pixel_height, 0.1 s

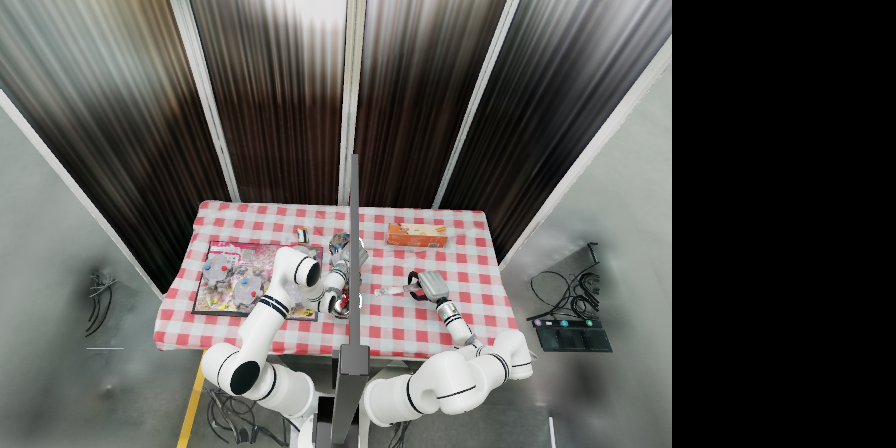R 289 1277 591, -73 67 12, -19 -37 91, 24, tips -22 99 110, -39 120 136, -35 88 77, -47 85 61, -66 89 51. L 72 1231 659, -14 98 13, 68 0 73, 96, tips 9 74 136, 22 157 141, 29 86 94, 42 85 73, 60 88 60. Camera 1352, 2 83 56, 100 -2 0

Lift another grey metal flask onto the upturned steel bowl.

R410288075500500500476i500500500 L349261142500500500506t500501500i500499500
